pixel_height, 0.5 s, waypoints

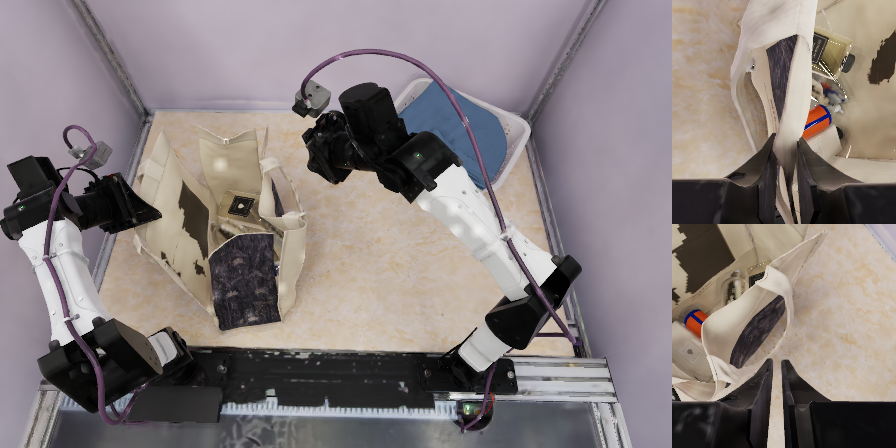R -48 610 464, -71 51 49, 56 -1 83, 9. L -372 713 421, 39 64 66, 87 -48 -4, 12. Camera 965, -1 88 48, 100 1 0

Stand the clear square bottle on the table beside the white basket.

R201172335508485512499 L151213252500500500488
